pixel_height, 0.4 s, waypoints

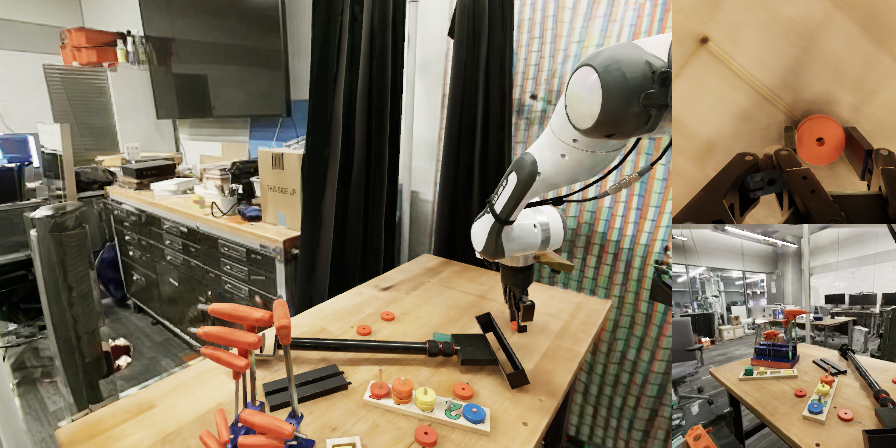R 444 485 831, 16 99 -1, -5 0 -100, 36. Camera 497, 0 26 96, 100 1 0

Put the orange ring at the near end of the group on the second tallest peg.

R520313041500501500464
